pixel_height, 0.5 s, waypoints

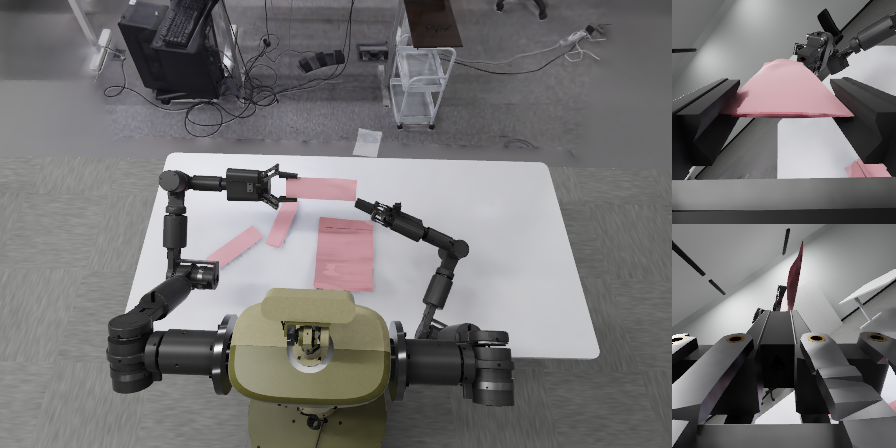R 93 1032 606, -91 -26 31, 12 57 81, 0. L -103 1008 647, 100 1 -4, -3 71 -71, 58. Camera 1379, 2 89 46, 100 -2 0

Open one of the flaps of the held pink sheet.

R359203350484497504500 L295188371500500500498
